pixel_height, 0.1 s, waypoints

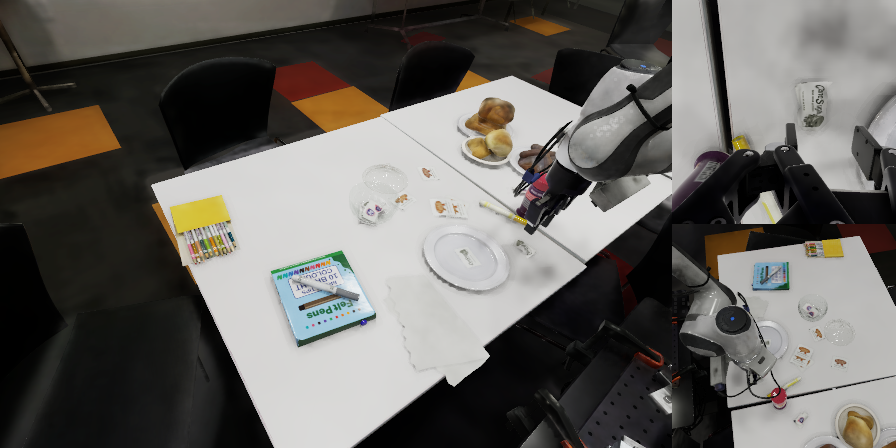R 481 541 555, 0 100 0, -86 0 -51, 46. Camera 618, 5 71 70, 100 -7 0

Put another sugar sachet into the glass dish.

R535230062500500500501
